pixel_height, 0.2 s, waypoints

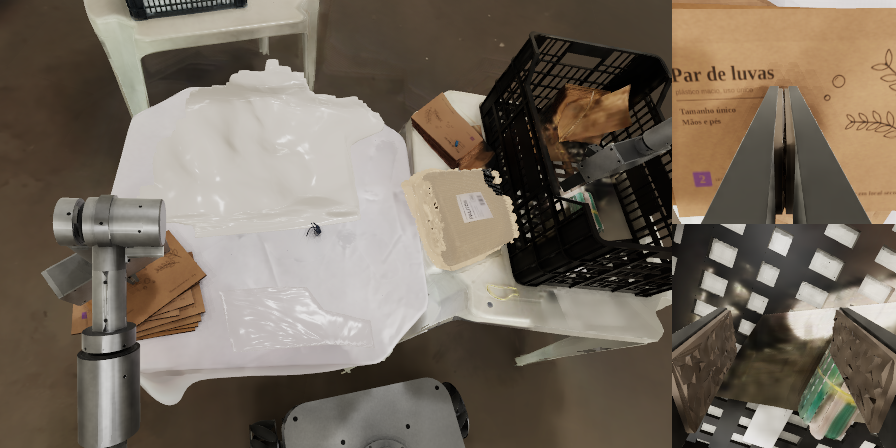R 688 620 485, -5 99 12, 92 0 38, 48. L -250 681 216, -12 98 12, 74 1 67, 0. Camera 725, 16 88 45, 98 -18 0

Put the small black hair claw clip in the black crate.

R596165171500500500501 L131276044
